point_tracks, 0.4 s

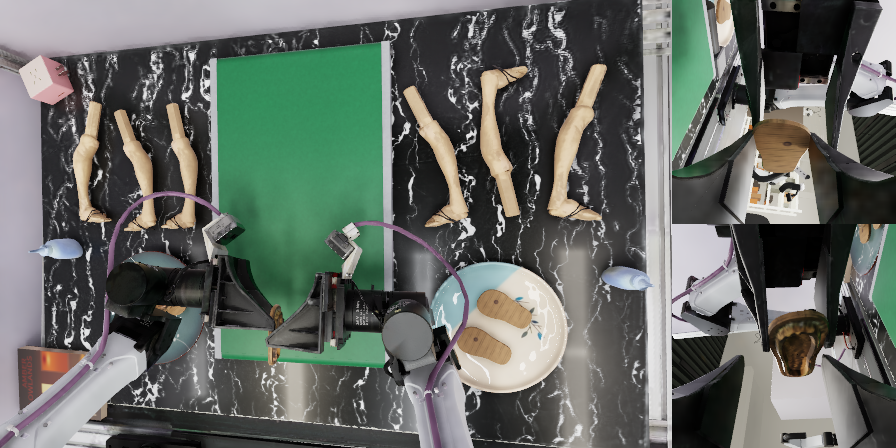R -73 152 571, -98 -1 18, 18 13 98, 64. L -94 136 589, 99 4 -13, -12 -18 -98, 43. Camera 705, -20 1 -98
0: (369.7, 337.7, 0.549)
1: (274.2, 336.6, 0.530)
2: (292.4, 328.8, 0.612)
10: (192.4, 312.6, 0.605)
11: (264.5, 319.3, 0.558)
12: (276.7, 317.1, 0.620)

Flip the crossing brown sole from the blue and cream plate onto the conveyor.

0: (419.1, 353.9, 0.527)
1: (321.4, 341.9, 0.526)
2: (341.2, 329.7, 0.606)
10: (201.7, 317.5, 0.592)
11: (283.0, 321.7, 0.579)
12: (285.1, 320.0, 0.599)
